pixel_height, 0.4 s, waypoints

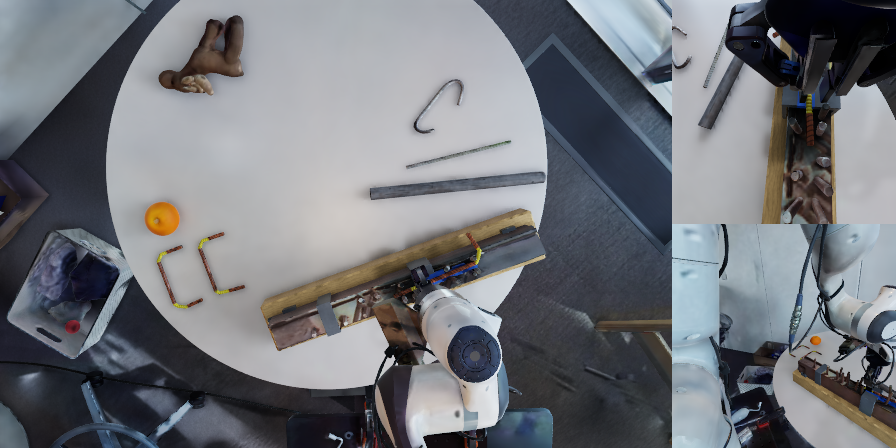R 160 939 -253, -2 100 -2, 41 -1 -91, 21. Camera 1100, -1 99 -13, 100 1 0

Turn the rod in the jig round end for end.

R422286149502501497499
